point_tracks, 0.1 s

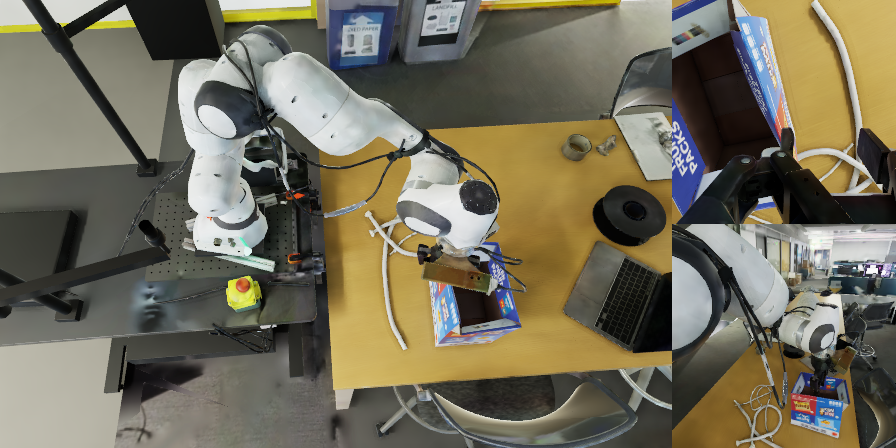R 257 114 1054, 2 48 88, -97 -20 13, 52. Camera 1319, -1 -45 -89
0: (451.4, 249.8, 0.948)
1: (455.7, 273.9, 1.049)
2: (426.1, 267.5, 1.058)

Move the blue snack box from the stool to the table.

0: (463.7, 258.2, 0.941)
1: (466.1, 278.7, 1.046)
2: (436.1, 276.1, 1.050)
